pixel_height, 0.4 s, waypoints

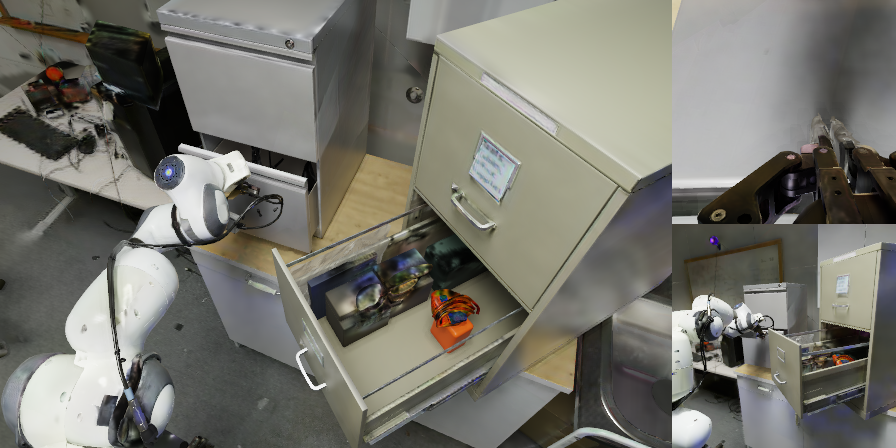R -232 824 815, 25 74 62, -92 -1 38, 0. Camera 1113, 0 77 64, 100 0 0

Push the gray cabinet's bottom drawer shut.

R259177287499498500501
